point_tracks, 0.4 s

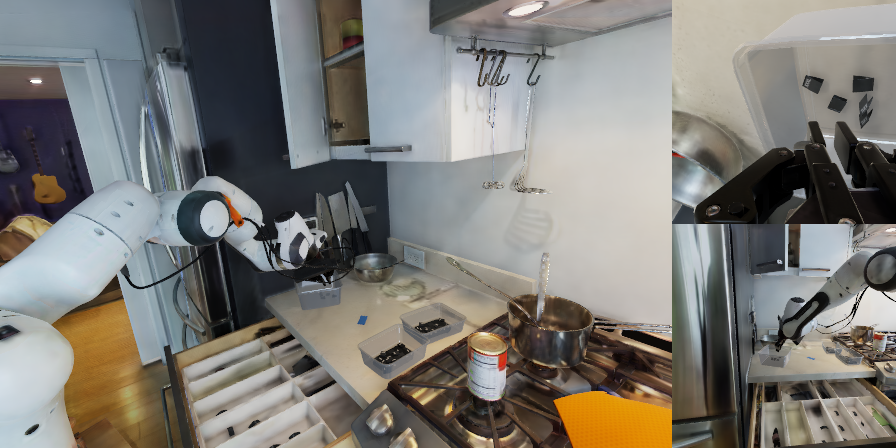R -36 213 1225, 36 69 63, -92 36 13, 16. Camera 580, -9 -96 -25
0: (313.4, 261.2, 1.150)
1: (330.7, 279.6, 1.223)
2: (321.9, 282.9, 1.227)

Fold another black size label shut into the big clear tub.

0: (284.9, 258.9, 1.044)
1: (303.8, 281.6, 1.114)
2: (293.1, 285.7, 1.114)
